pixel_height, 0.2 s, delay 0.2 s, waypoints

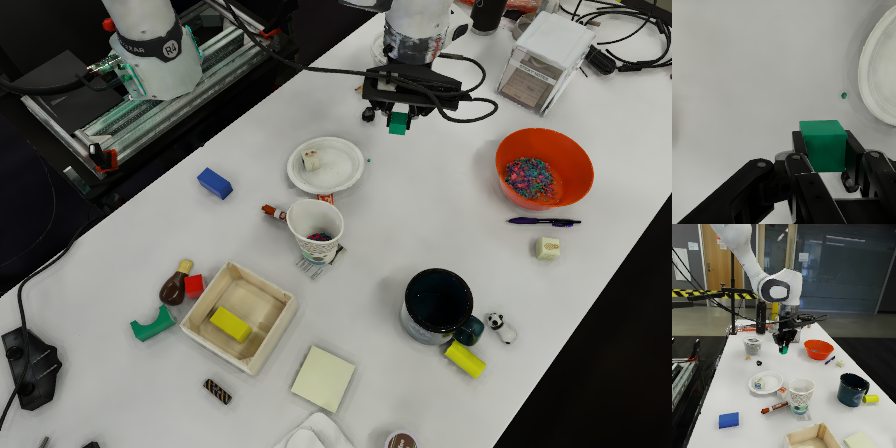R 107 639 549, 0 100 1, -99 0 17, 30. Camera 764, -1 88 47, 100 1 0

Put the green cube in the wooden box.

R343156172498497500470
